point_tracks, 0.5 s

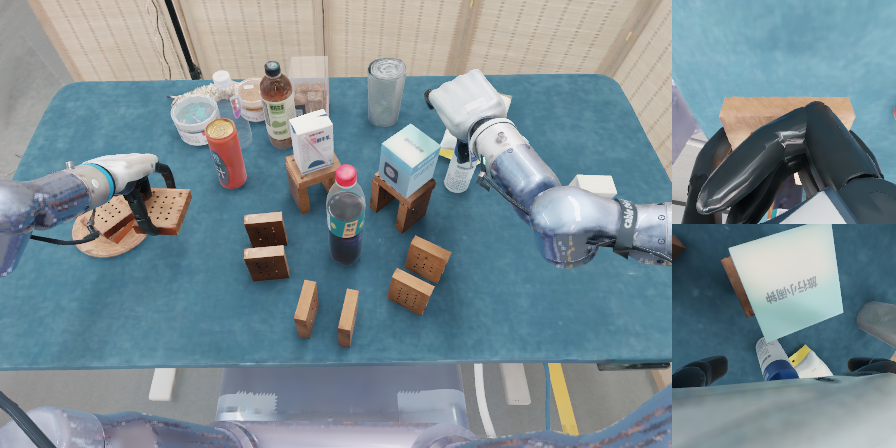R 184 -149 697, -5 30 95, -40 -88 25, 93, tips -15 77 133, -22 156 138, -27 79 86, -39 82 70, -56 79 65. L -289 -23 709, 39 63 67, 4 -74 67, 86, tips 13 80 131, 27 154 139, 30 80 88, 41 82 68, 57 79 64. Camera 712, -2 -54 -84
0: (476.2, 88.3, 0.583)
1: (465.9, 161.8, 0.683)
2: (433.7, 104.3, 0.711)
3: (-0.015, 0.077, 0.133)
4: (-0.022, 0.156, 0.138)
5: (-0.027, 0.079, 0.086)
6: (-0.039, 0.082, 0.070)
7: (-0.056, 0.079, 0.065)
10: (106.3, 156.8, 0.628)
11: (170.6, 187.9, 0.744)
12: (150.5, 234.5, 0.673)
13: (0.013, 0.080, 0.131)
14: (0.027, 0.154, 0.139)
15: (0.030, 0.080, 0.088)
16: (0.041, 0.082, 0.068)
17: (0.057, 0.079, 0.064)

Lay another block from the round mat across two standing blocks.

0: (521.0, 87.0, 0.605)
1: (479.4, 155.8, 0.701)
2: (463.5, 105.8, 0.725)
3: (-0.015, 0.080, 0.131)
4: (-0.023, 0.152, 0.139)
10: (167.6, 157.4, 0.611)
11: (219.8, 211.1, 0.696)
12: (192.5, 235.5, 0.659)
